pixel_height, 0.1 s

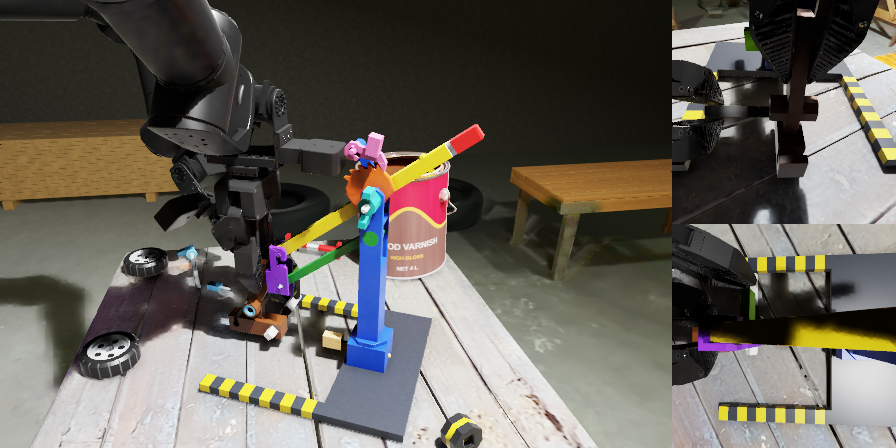R -108 366 603, 2 100 2, -30 2 -95, 12. L -70 428 671, 59 68 -43, -67 71 22, 12. Camera 467, 0 41 91, 100 0 0

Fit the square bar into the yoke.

R258283100500500500488 L289297039499501500488
